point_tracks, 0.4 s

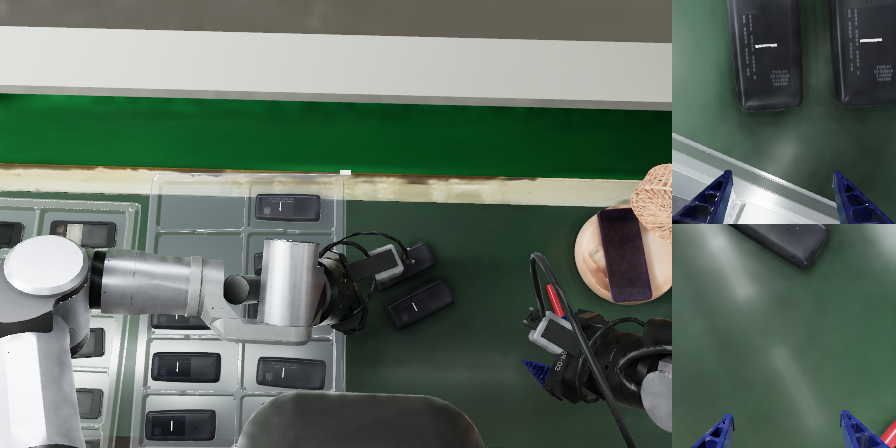R 291 175 1001, -44 -3 90, 48 -85 21, 57. L 30 105 1072, 35 7 93, 39 90 -21, 57. Camera 1125, 0 -23 -97
0: (600.8, 361.5, 0.893)
1: (524.7, 367.9, 0.993)
2: (546.8, 320.9, 1.009)
10: (327.1, 293.3, 0.960)
11: (365.0, 314.0, 1.064)
12: (345.7, 268.6, 1.080)

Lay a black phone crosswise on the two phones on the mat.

0: (566.1, 345.1, 0.904)
1: (494.8, 356.5, 1.003)
2: (513.8, 308.5, 1.019)
10: (291.7, 316.4, 0.955)
11: (334.3, 336.6, 1.057)
12: (318.2, 289.5, 1.073)
